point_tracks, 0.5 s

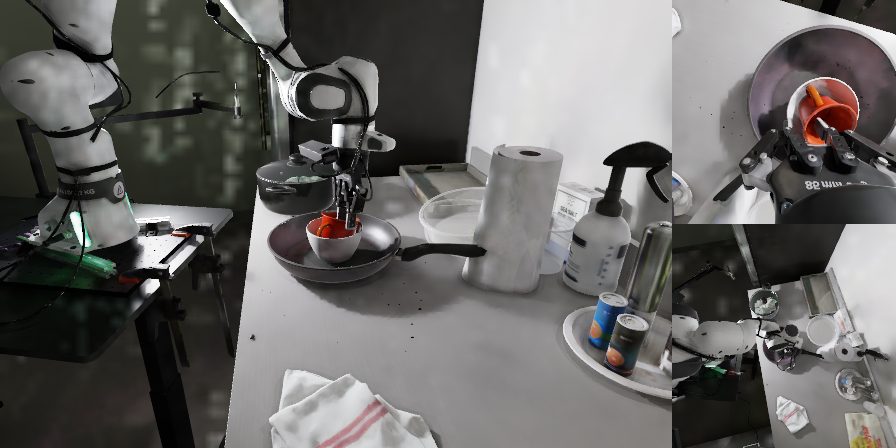R 23 -5 983, -7 95 30, -40 -30 87, 44. Camera 503, -1 -91 -41
0: (350.5, 168.9, 0.947)
1: (352.3, 226.2, 0.955)
2: (340.4, 217.7, 1.010)

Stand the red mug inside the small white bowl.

0: (350.1, 168.7, 0.948)
1: (356.3, 229.0, 0.937)
2: (336.2, 214.7, 1.031)
